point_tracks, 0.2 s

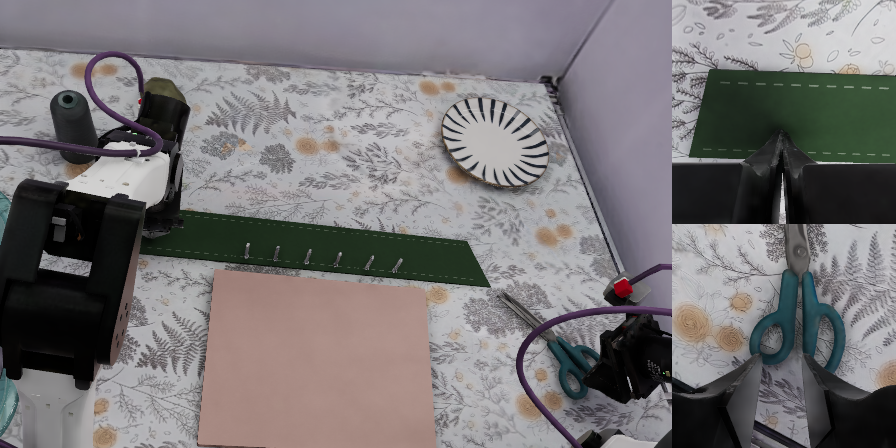R 366 205 950, -55 2 84, 76 -41 51, 33. L -260 5 951, -22 15 96, 97 8 21, 0. Camera 858, 22 -53 -82
0: (677.9, 384.6, 0.849)
1: (584.3, 378.9, 0.936)
2: (605.7, 359.3, 0.963)
10: (148.2, 213.3, 0.836)
11: (159.3, 228.1, 0.953)
12: (144.7, 227.0, 0.949)

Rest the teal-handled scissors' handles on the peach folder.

0: (683.2, 381.6, 0.847)
1: (589.9, 376.4, 0.936)
2: (611.9, 356.3, 0.962)
10: (148.0, 216.0, 0.843)
11: (159.3, 230.0, 0.961)
12: (144.8, 228.9, 0.957)
